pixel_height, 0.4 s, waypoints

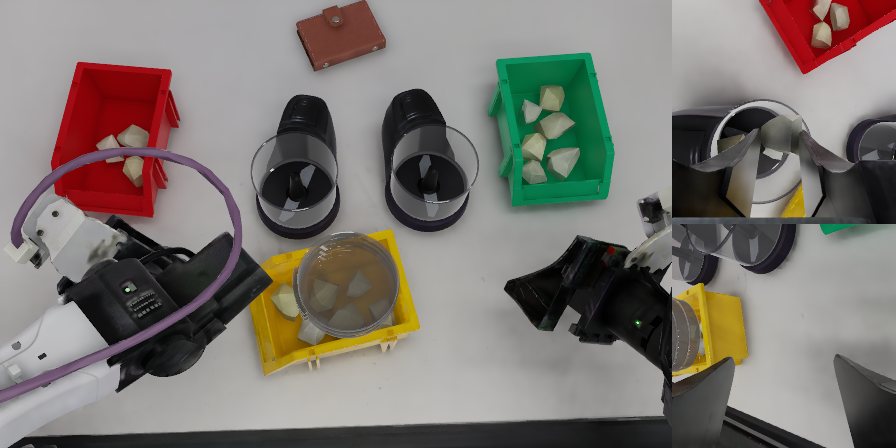R 223 763 220, -44 56 70, 82 56 7, 85. L -208 728 234, -51 59 63, 61 -27 74, 32. Camera 868, 0 93 36, 100 0 0

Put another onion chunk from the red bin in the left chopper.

R547288105500500500500 L133267140499500504496
